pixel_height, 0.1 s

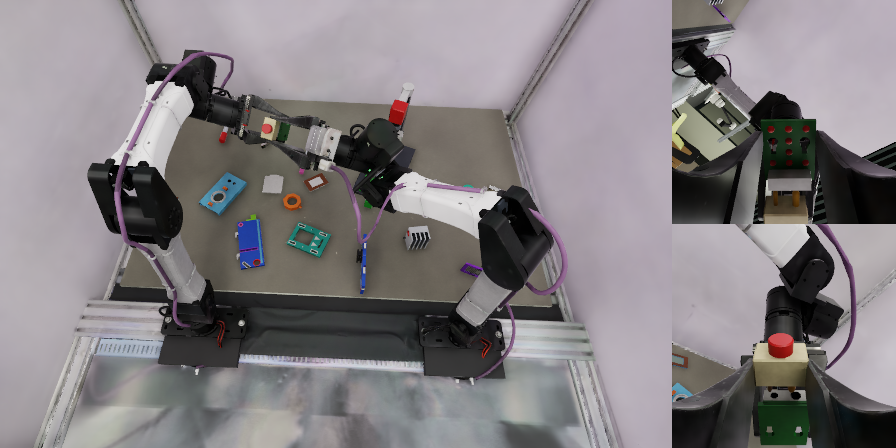R -108 492 475, -95 -30 8, 27 -68 68, 38. L -108 546 534, 91 42 6, 27 -67 69, 44. Camera 869, 1 87 49, 100 -2 0

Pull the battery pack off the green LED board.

R273129392499499499486 L282129323500501500487
